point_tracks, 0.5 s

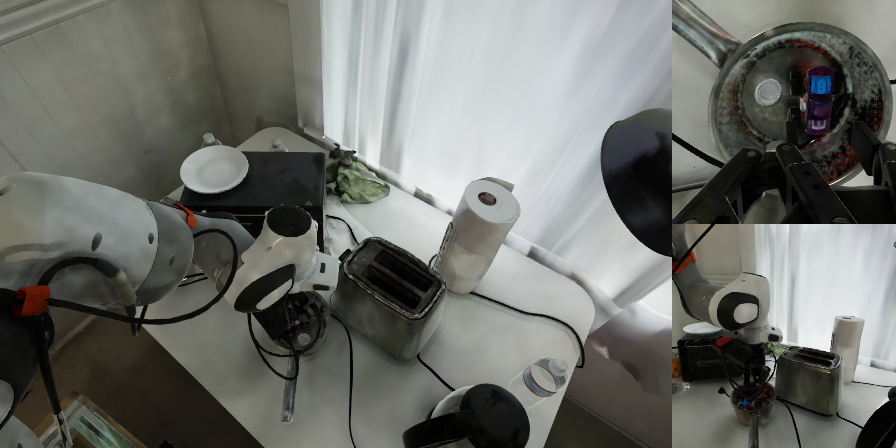R -96 188 866, -6 57 82, -66 -64 39, 45. Camera 913, 0 -62 -79
0: (292.1, 284.1, 0.768)
1: (302.7, 317.9, 0.854)
2: (285.1, 297.1, 0.879)

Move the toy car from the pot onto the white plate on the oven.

0: (291.5, 294.1, 0.806)
1: (301.4, 324.7, 0.894)
2: (284.7, 304.6, 0.918)
